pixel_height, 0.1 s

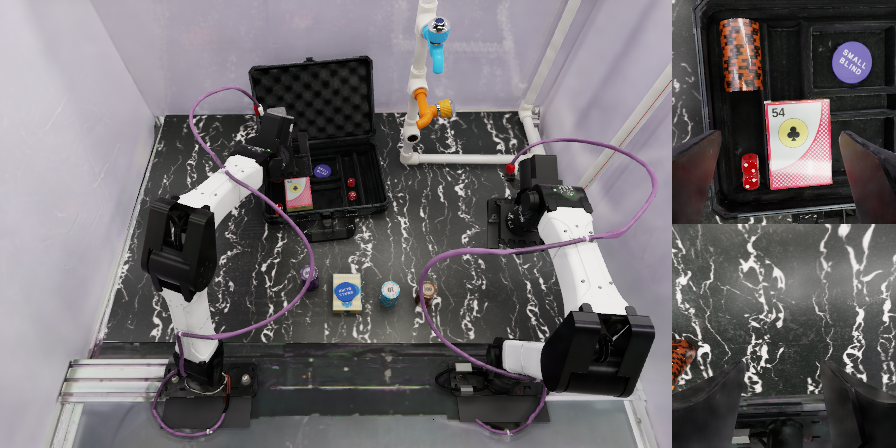R 342 814 419, 3 94 33, 100 0 -8, 57. L -143 839 652, 1 72 69, 99 -9 8, 90. Camera 954, -2 86 51, 100 2 0

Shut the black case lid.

R504247140500500500501 L278155125518512490501
